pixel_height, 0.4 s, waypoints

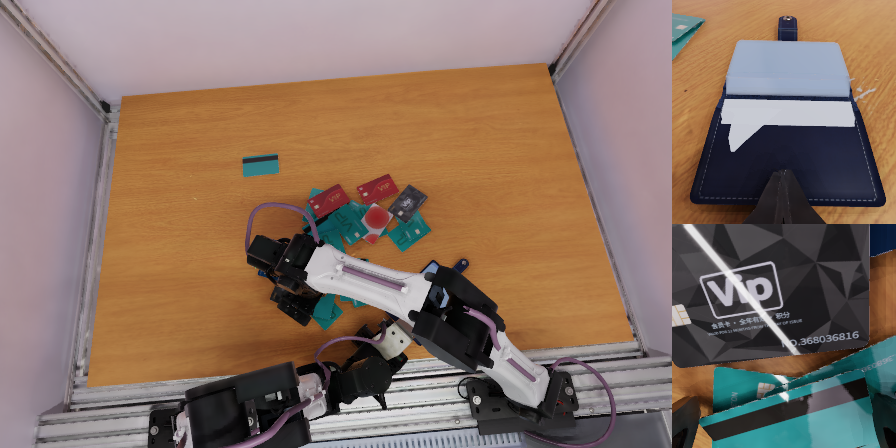R -60 847 159, 2 100 -1, 55 0 84, 89. L 117 848 91, 65 44 62, 70 -1 -72, 0. Camera 864, -2 94 34, 100 2 0

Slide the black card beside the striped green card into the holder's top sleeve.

R313292020501499502499 L400327011499501503500
